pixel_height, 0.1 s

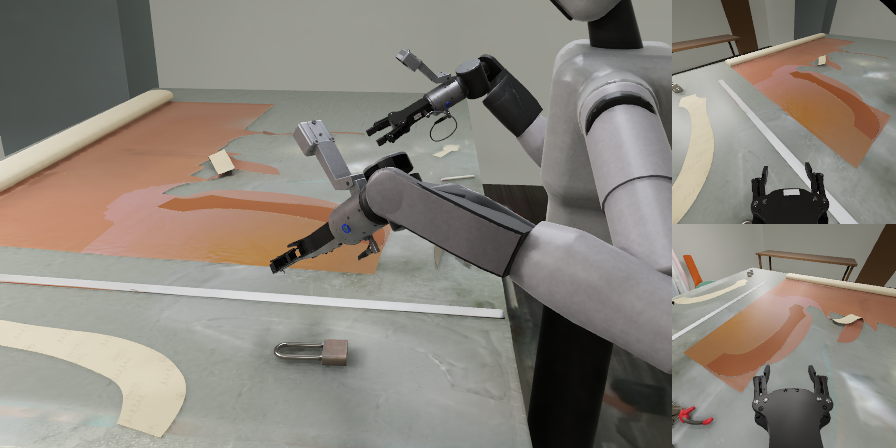R 92 371 1414, -85 48 -20, -24 -3 97, 70. L -64 423 878, -53 63 57, 75 4 66, 70. Camera 522, 0 39 92, 100 1 0

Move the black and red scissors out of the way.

R377137150501497498500 L299254095499504500500
